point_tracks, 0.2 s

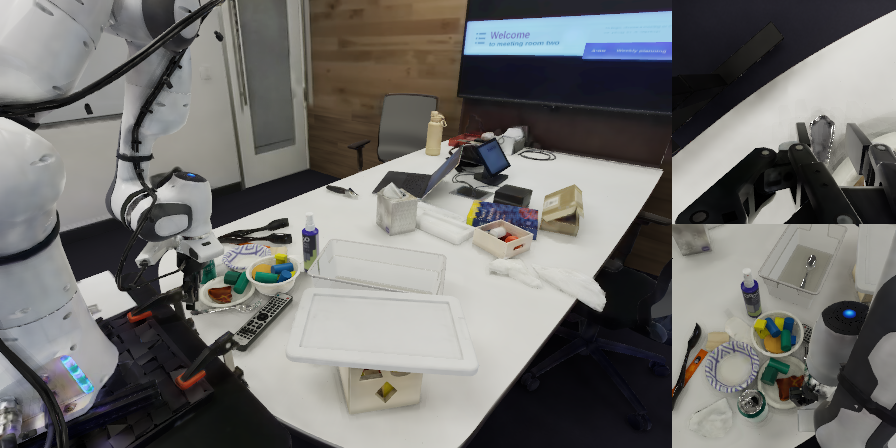R -372 201 948, -17 89 43, -9 -45 89, 33. Camera 635, -1 -90 -44
0: (192.3, 262.6, 0.897)
1: (189.7, 308.4, 0.925)
2: (195.0, 295.5, 0.972)

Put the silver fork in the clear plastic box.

0: (192.3, 266.3, 0.902)
1: (189.7, 311.7, 0.929)
2: (195.0, 298.8, 0.976)
